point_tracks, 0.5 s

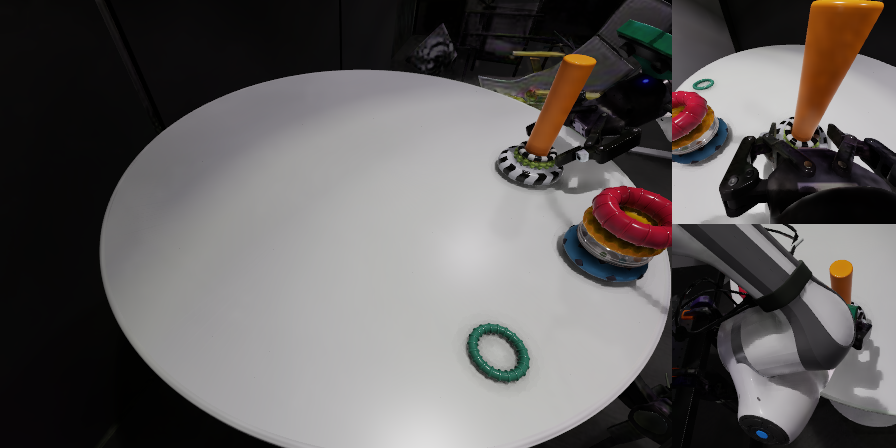R 344 -131 545, -86 41 31, -10 -72 69, 88. Camera 359, -1 -69 -72
0: (620.0, 109.3, 0.508)
1: (558.2, 165.4, 0.508)
2: (523.9, 129.9, 0.582)

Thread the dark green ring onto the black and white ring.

0: (659.4, 98.6, 0.485)
1: (596.9, 158.6, 0.483)
2: (554.2, 122.7, 0.556)
